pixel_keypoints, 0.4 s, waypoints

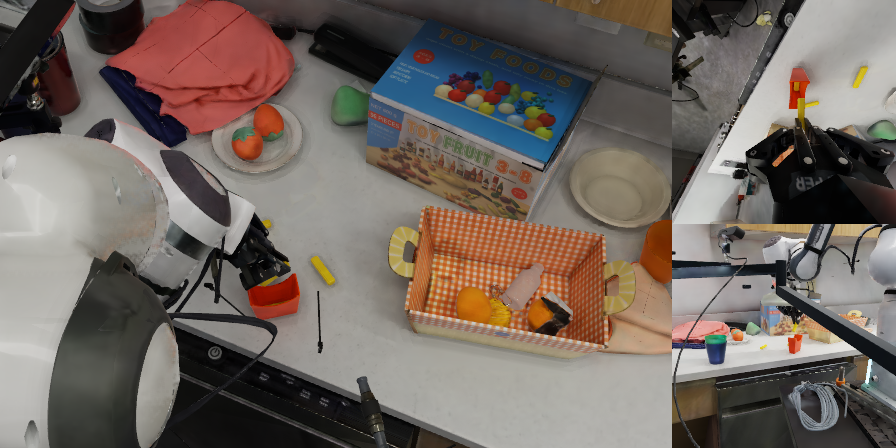R -78 55 1077, 50 39 77, -22 -80 55, 11. Camera 1060, 0 -55 -84

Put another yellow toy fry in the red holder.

R386520500441578503439559498
